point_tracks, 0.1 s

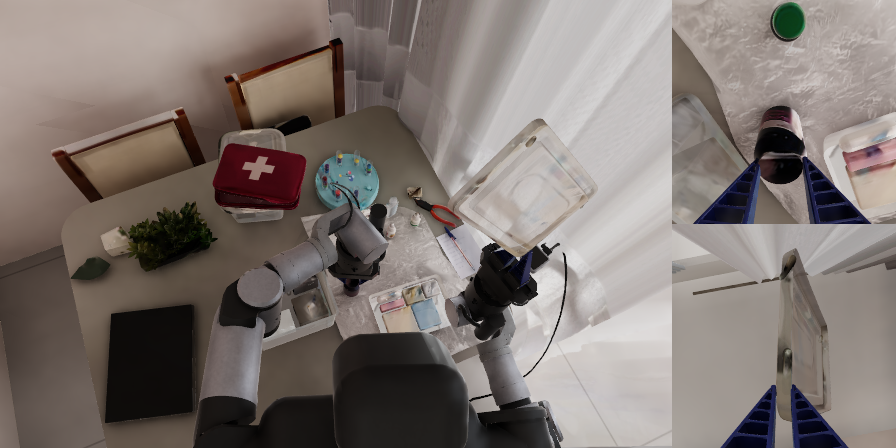R 325 45 872, 12 -50 -86, -53 -76 37, 14. L 43 144 1293, 0 42 91, 100 6 -3, 35. Camera 1320, 0 -40 -91
0: (498.3, 278.8, 0.975)
1: (532.3, 258.0, 0.866)
2: (519.3, 242.6, 0.879)
10: (354.3, 264.4, 1.184)
11: (363.7, 281.5, 1.292)
12: (341.9, 280.2, 1.293)

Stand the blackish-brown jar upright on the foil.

0: (498.1, 278.8, 0.975)
1: (529.5, 254.8, 0.869)
2: (521.7, 245.7, 0.876)
10: (353.9, 265.6, 1.192)
11: (360.7, 282.4, 1.300)
12: (343.9, 281.4, 1.301)
